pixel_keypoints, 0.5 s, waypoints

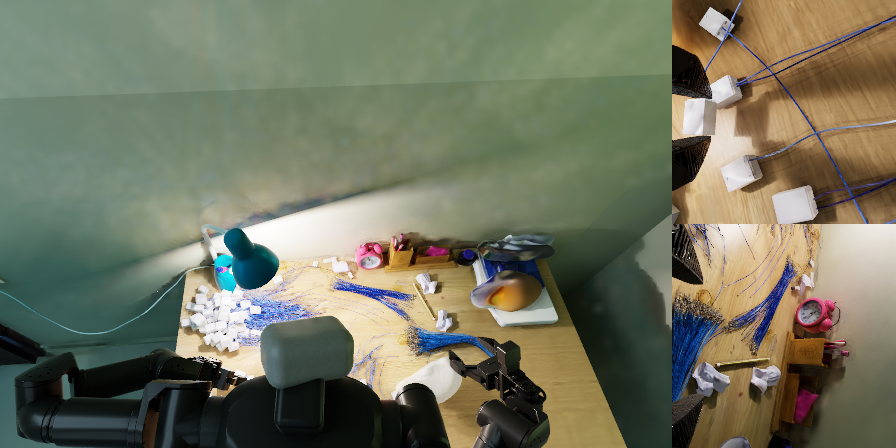R 368 348 1185, -35 -30 89, 92 -30 26, 92. L -312 486 1278, 18 38 91, -93 -24 28, 32. Camera 1388, 3 -56 -83

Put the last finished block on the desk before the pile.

L379734495396735490400742495
